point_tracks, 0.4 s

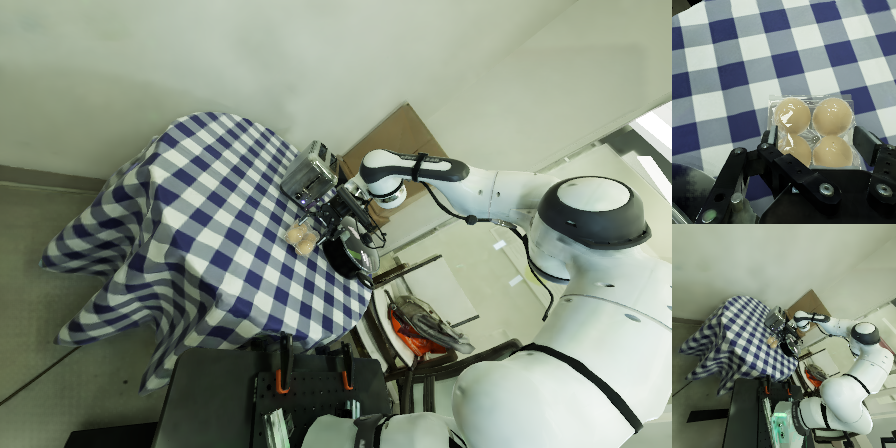R -89 33 707, -75 66 -6, -63 -73 -25, 80. Camera 461, 73 -52 -45
0: (336.1, 209.5, 0.714)
1: (318.1, 245.8, 0.719)
2: (297.0, 222.9, 0.694)

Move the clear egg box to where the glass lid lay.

0: (342.0, 213.8, 0.636)
1: (321.8, 247.0, 0.688)
2: (301.7, 226.3, 0.666)
